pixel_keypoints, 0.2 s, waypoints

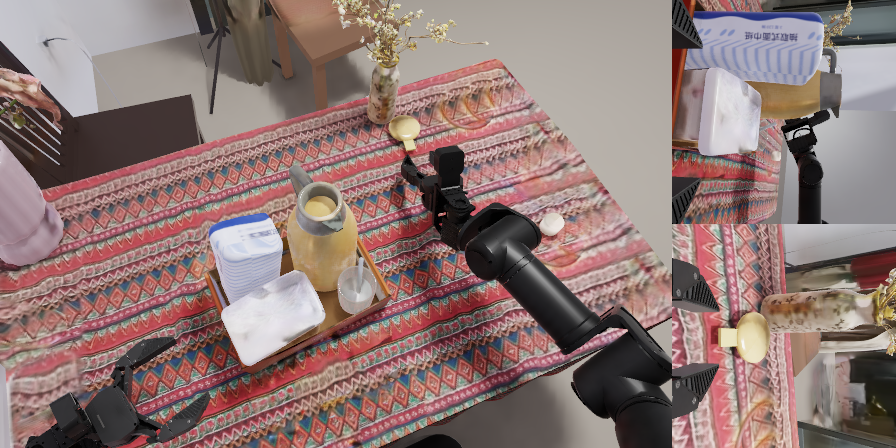R 195 -150 1043, -17 -57 80, 98 -17 8, 50. L -230 232 763, 77 -47 43, 63 70 -35, 107. Camera 925, 0 -44 -90

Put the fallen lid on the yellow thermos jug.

R596432519567398518593392517 L298772500387752499346658501
